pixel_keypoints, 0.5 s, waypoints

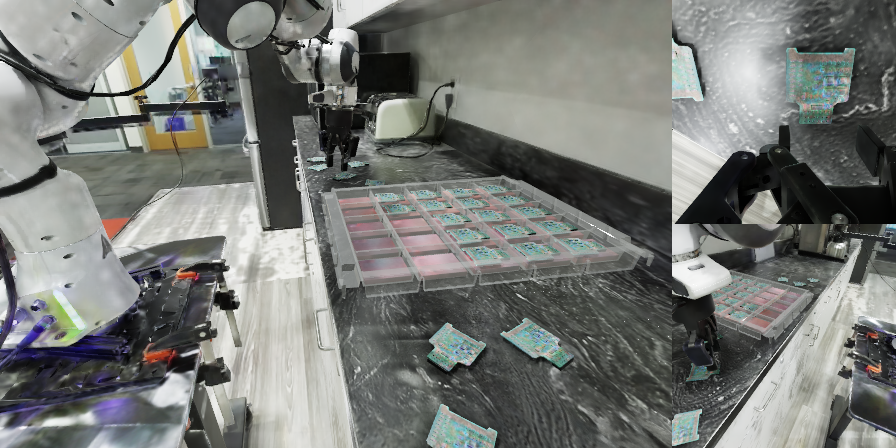R 3 -171 959, -5 92 39, 72 30 -63, 55. Camera 324, -3 -89 -45

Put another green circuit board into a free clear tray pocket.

R503369517491425519511435514
